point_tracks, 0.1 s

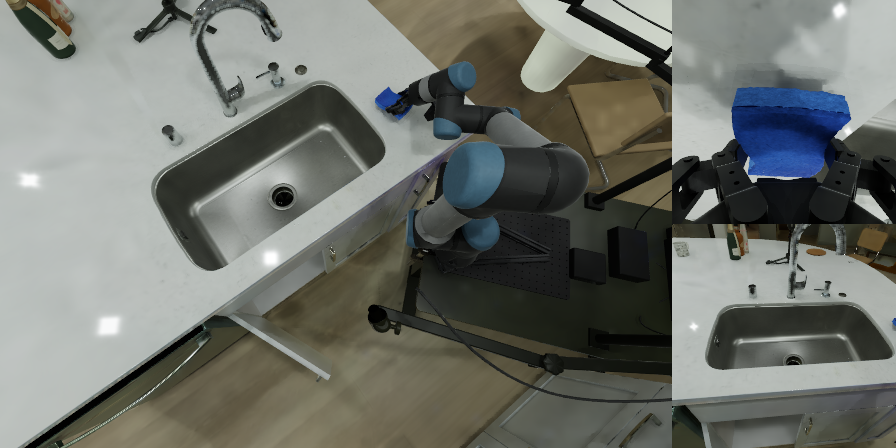R 203 -417 1114, -48 -8 87, -59 76 -25, 65. Camera 1781, 0 -31 -95
0: (419.6, 93.0, 1.009)
1: (401.8, 94.1, 1.124)
2: (388.2, 110.9, 1.103)

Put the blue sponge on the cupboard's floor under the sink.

0: (419.3, 86.7, 0.969)
1: (398.3, 93.4, 1.081)
2: (390.8, 102.6, 1.070)
